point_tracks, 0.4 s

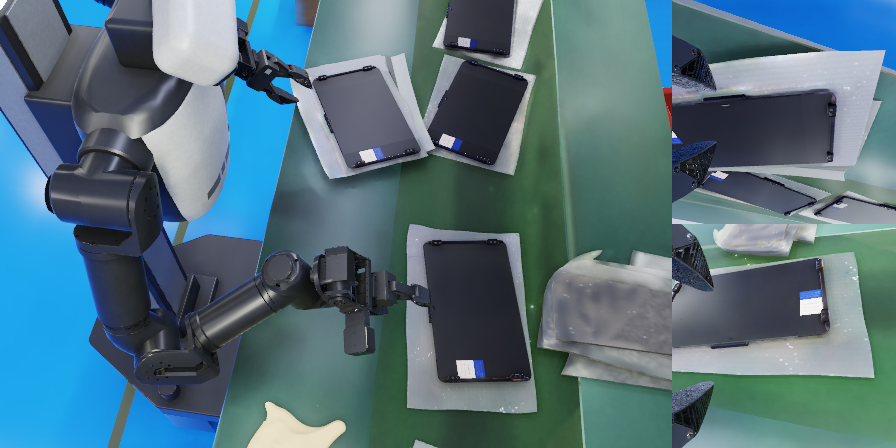R 146 172 1213, 55 35 76, -84 23 50, 86. L -84 -332 1513, 68 23 70, 69 -51 -51, 47. Camera 1242, 0 -53 -85
0: (378.7, 293.5, 1.121)
1: (431.7, 304.4, 1.186)
2: (385.1, 312.9, 1.239)
10: (266.8, 73.8, 1.430)
11: (311.8, 84.8, 1.496)
12: (294.1, 101.3, 1.530)

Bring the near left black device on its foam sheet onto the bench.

0: (378.8, 293.4, 1.121)
1: (431.6, 304.4, 1.186)
2: (385.3, 312.9, 1.239)
10: (255.0, 83.1, 1.449)
11: (300.6, 92.1, 1.510)
12: (286.8, 107.2, 1.544)
